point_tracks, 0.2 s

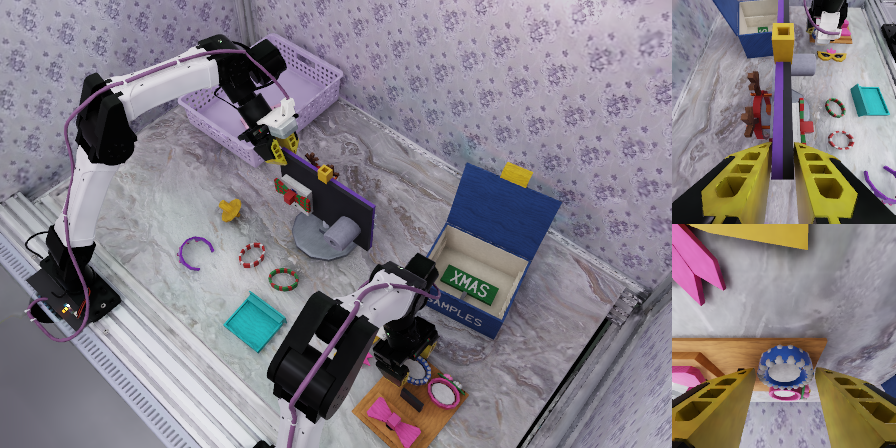R 143 262 1070, 26 72 65, 68 -61 41, 58. L -101 -135 1162, 53 79 32, -65 62 -45, 18. Camera 1057, -1 -57 -82
0: (400.8, 326.1, 0.992)
1: (399.7, 380.3, 1.054)
2: (425.7, 350.4, 1.086)
10: (251.9, 106.4, 1.124)
11: (279.6, 162.4, 1.154)
12: (292.6, 151.7, 1.171)

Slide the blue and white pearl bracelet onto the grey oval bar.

0: (400.8, 326.1, 0.992)
1: (406.5, 372.5, 1.062)
2: (419.2, 357.9, 1.077)
10: (252.0, 106.4, 1.124)
11: (279.8, 162.3, 1.154)
12: (292.7, 151.7, 1.171)
